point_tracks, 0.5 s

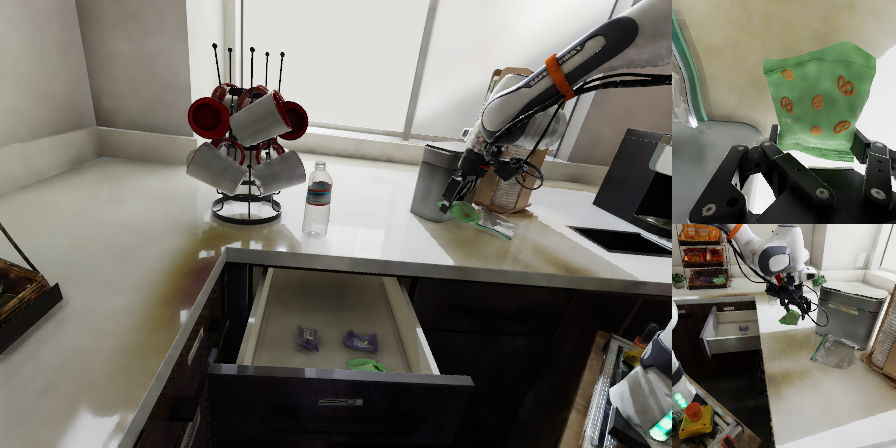R 310 -43 890, -29 80 53, -68 22 -70, 74. Camera 369, 12 -91 -41
0: (471.9, 169.1, 0.827)
1: (456.9, 205.2, 0.924)
2: (441.8, 211.6, 0.857)

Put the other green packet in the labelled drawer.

0: (467.3, 168.1, 0.809)
1: (451.9, 205.1, 0.903)
2: (437.2, 211.3, 0.842)
